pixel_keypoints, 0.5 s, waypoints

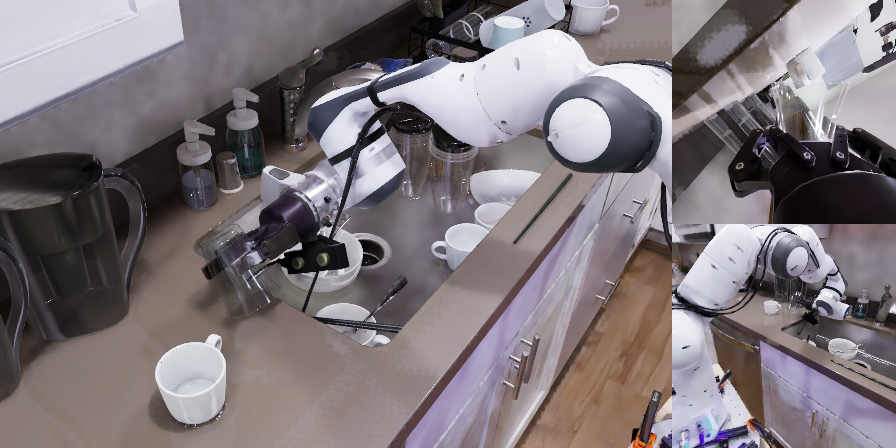R -162 65 989, -61 50 -61, 66 -11 -75, 73. Camera 768, 0 -78 -62

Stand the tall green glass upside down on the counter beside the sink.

R425508532358560510384581555
